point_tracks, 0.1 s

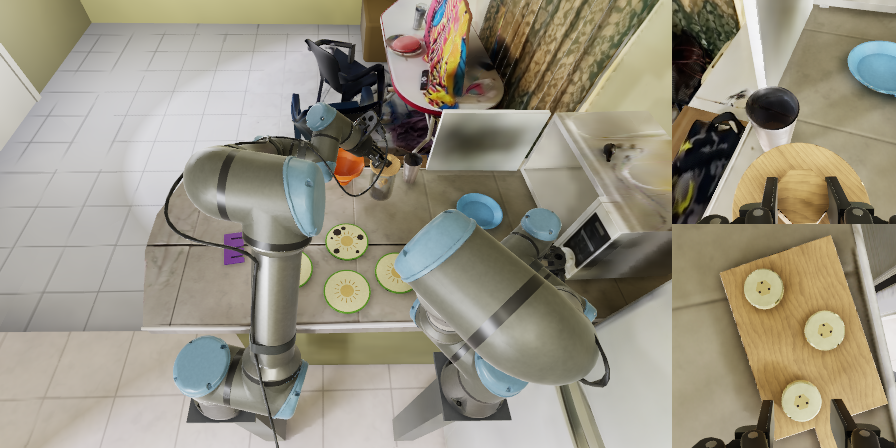R 486 176 1033, 16 59 79, -16 81 -56, 41. L 156 -204 1157, 66 23 71, 31 78 -54, 34. Camera 997, 1 -57 -82
0: (518.3, 265.3, 0.938)
1: (507.1, 276.7, 1.051)
2: (509.4, 296.4, 1.016)
10: (362.2, 145.0, 1.071)
11: (388.8, 165.4, 1.142)
12: (382.2, 153.6, 1.172)

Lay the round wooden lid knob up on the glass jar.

0: (518.3, 265.3, 0.938)
1: (507.2, 276.6, 1.050)
2: (509.4, 296.4, 1.016)
10: (362.2, 145.1, 1.072)
11: (390.1, 168.0, 1.137)
12: (380.9, 151.3, 1.178)
